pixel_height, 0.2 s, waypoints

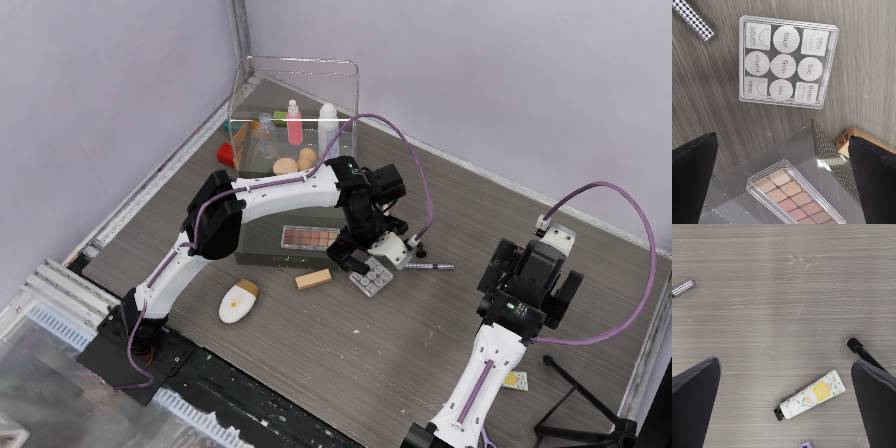R 329 990 505, 40 64 65, 86 0 -52, 88. L 54 1143 668, 26 95 -20, -66 2 -75, 88. Camera 1215, 0 84 54, 100 0 0

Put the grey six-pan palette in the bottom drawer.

R524290226500500500501 L368259070494508496501
